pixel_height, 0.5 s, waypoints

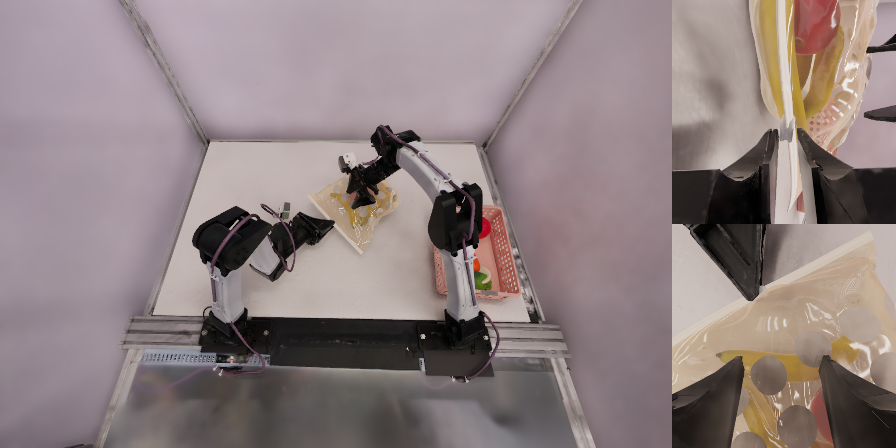R 44 713 506, -77 60 -20, -23 2 97, 55. L -31 786 460, 57 21 80, 25 -97 8, 13. Camera 838, 0 87 50, 100 1 0

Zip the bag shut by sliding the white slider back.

R355204098494501491501 L311204060499499502489
